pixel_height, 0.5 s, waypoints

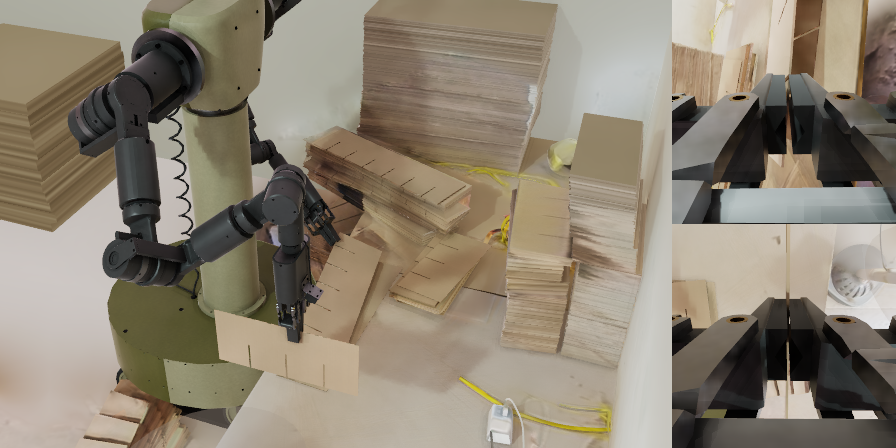R -78 1038 1151, 1 100 0, -34 0 -94, 1. L -9 1310 1842, 56 48 -68, -56 82 11, 3. Camera 1388, 0 56 83, 100 0 0

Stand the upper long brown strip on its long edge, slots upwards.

R295332350500500500499 L333236091500500501497
